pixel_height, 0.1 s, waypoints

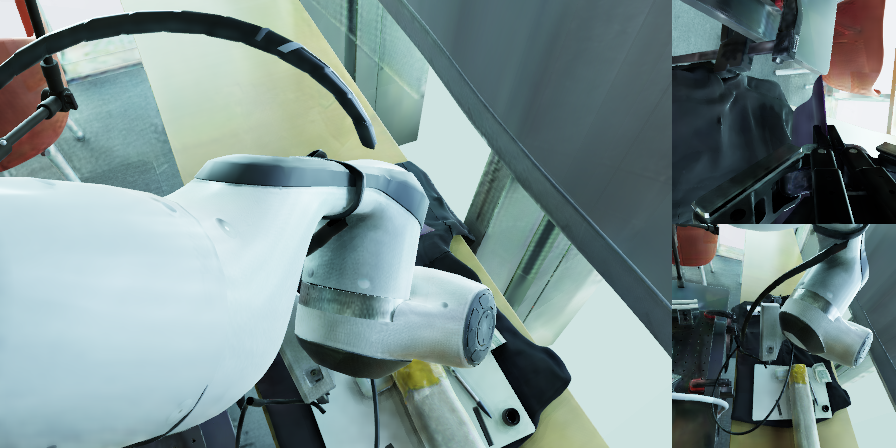R -96 640 380, -65 58 49, -37 -81 46, 5. Camera 862, 0 81 59, 100 0 0

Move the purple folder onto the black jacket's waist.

R282298165506492503497
